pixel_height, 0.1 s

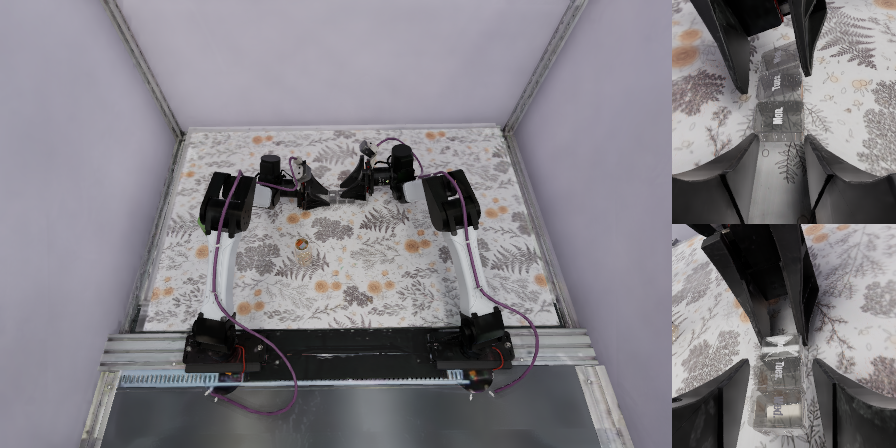R 17 921 664, -100 5 -3, -1 37 93, 54. L -37 949 654, 99 11 1, 1 -1 -100, 39. Camera 966, -1 86 51, 100 1 0

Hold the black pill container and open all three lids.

R339192034520499499499 L326196017501499500481
